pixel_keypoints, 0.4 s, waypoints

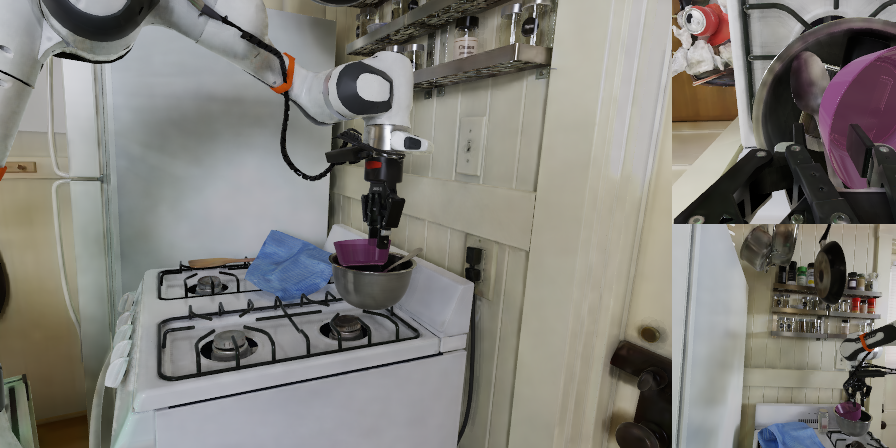R 82 34 795, -7 99 9, -35 -11 93, 35. Camera 361, 4 -98 -18

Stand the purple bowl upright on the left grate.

R546435491543529513539527472
